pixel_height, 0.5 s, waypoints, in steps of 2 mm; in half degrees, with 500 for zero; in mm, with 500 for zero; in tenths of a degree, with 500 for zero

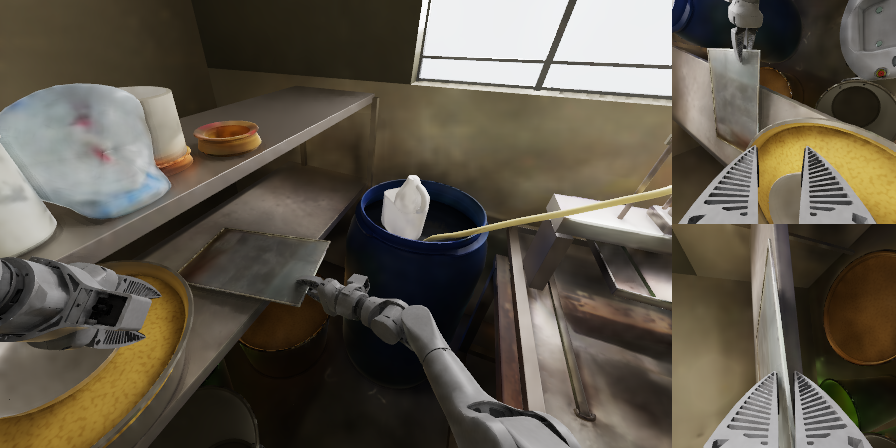R -106 658 582, -71 33 62, 25 94 -21, 19. L -333 402 286, -7 86 51, -13 50 -86, 59. Base. Camera 712, 0 59 81, 100 0 0

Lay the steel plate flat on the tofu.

R304271060510500511481 L144315155500500500501
